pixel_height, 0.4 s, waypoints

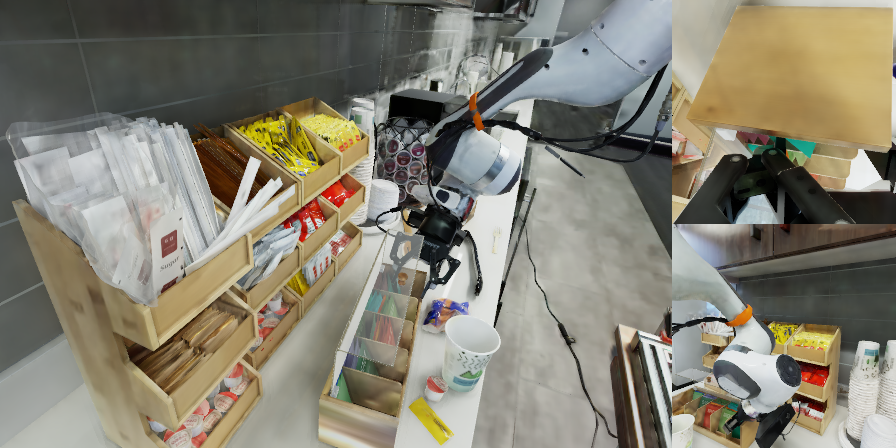R 169 477 613, -45 72 -53, 86 21 -46, 61. Camera 559, 2 48 88, 100 -5 0

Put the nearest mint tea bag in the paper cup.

R406287083500500500501
